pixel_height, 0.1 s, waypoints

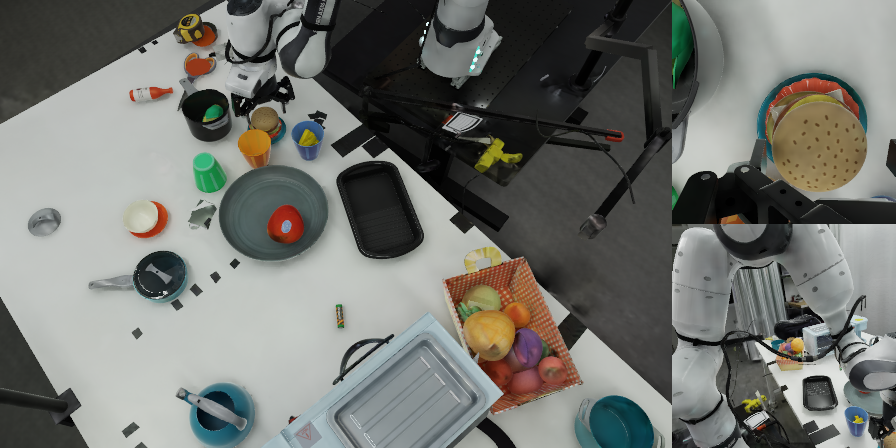R -175 1024 829, 0 100 1, 93 0 38, 86. Camera 1081, 0 89 46, 100 0 0

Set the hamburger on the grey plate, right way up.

R265121041498501500499
